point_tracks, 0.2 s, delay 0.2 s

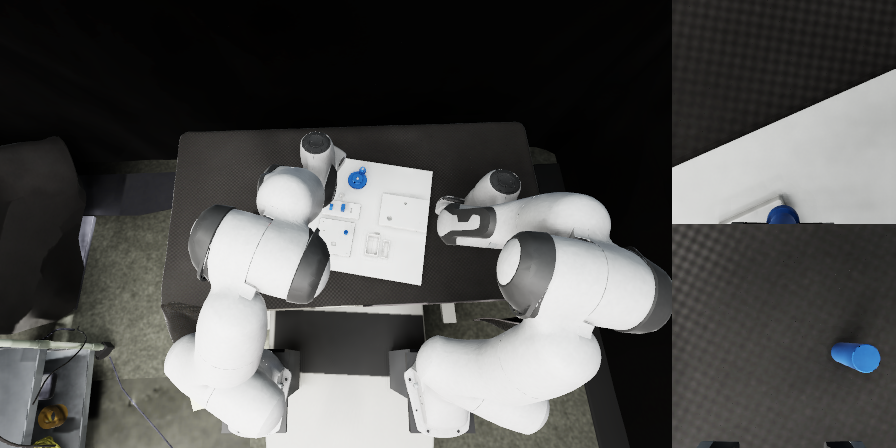R 383 -10 1148, 1 30 95, 97 23 -8, 35. L -41 -106 1192, 2 31 95, 56 -79 25, 12. Camera 1173, 0 -32 -95
0: (480.1, 206.4, 1.033)
1: (456.8, 218.4, 1.150)
2: (475.2, 222.6, 1.146)
10: (320.2, 172.3, 1.078)
11: (325.4, 185.3, 1.196)
12: (319.4, 193.4, 1.188)

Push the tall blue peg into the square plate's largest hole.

0: (497.2, 202.2, 1.044)
1: (472.0, 216.0, 1.159)
2: (491.1, 219.0, 1.156)
10: (335.3, 170.3, 1.078)
11: (336.5, 185.4, 1.194)
12: (334.6, 191.1, 1.188)
